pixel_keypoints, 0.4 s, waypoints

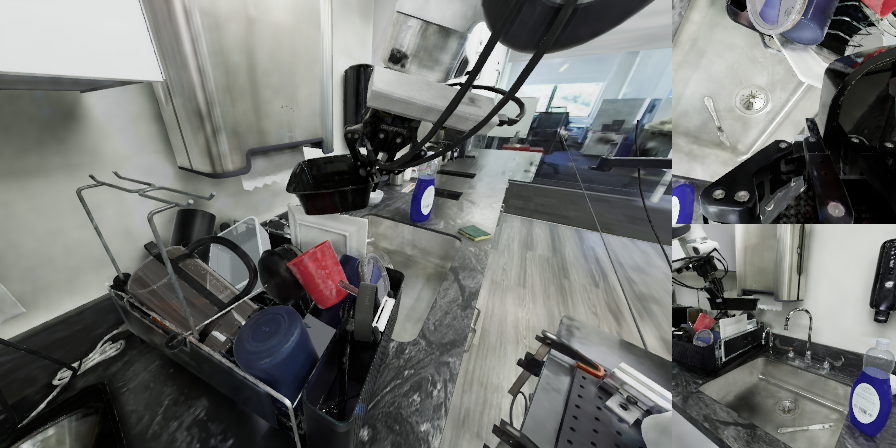R 60 -74 407, -21 69 69, -98 -19 -11, 10. Camera 438, -2 -89 -46

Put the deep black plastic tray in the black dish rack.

R460348440459458442447454445
